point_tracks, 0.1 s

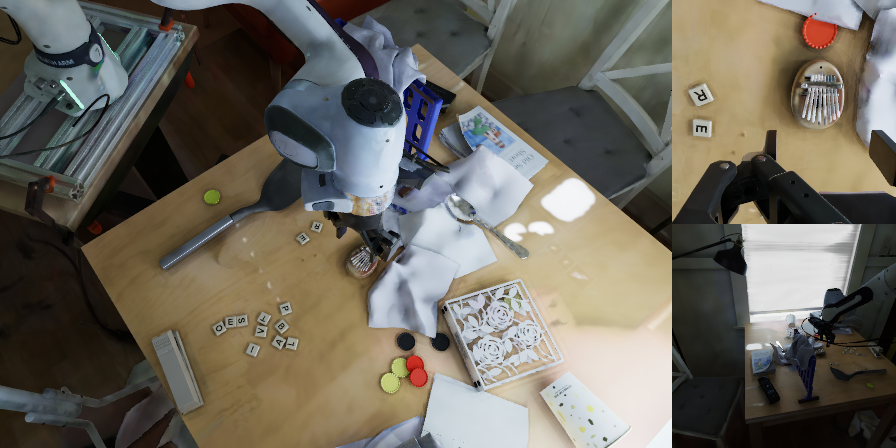R 38 37 800, -1 50 87, 76 56 -32, 71. Camera 820, 0 -45 -89
0: (361.6, 208.9, 0.697)
1: (337.8, 230.6, 0.815)
2: (378.3, 260.6, 0.786)

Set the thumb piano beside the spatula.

0: (367.2, 210.0, 0.697)
1: (342.7, 228.0, 0.817)
2: (383.4, 257.9, 0.791)
